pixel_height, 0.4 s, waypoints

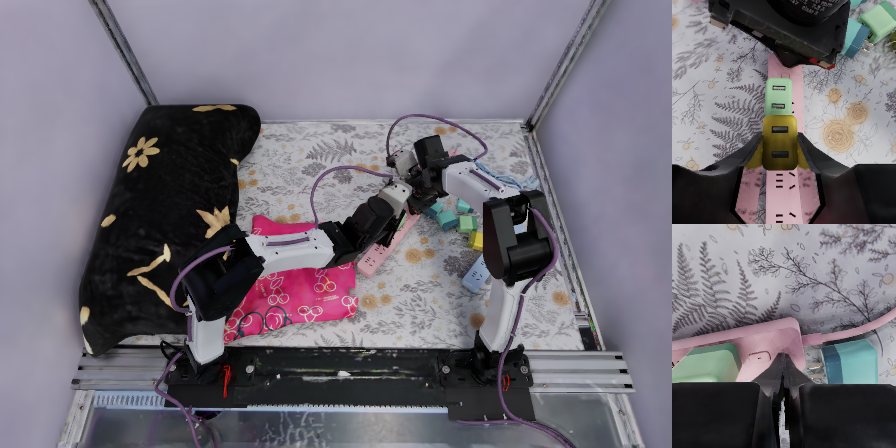R 182 907 581, -29 90 32, 77 2 63, 0. L 115 849 505, 55 49 68, 78 0 -63, 27. Camera 952, -2 86 51, 100 2 0

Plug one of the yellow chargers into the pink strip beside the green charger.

R412214028498499499500 L389226092498499502473
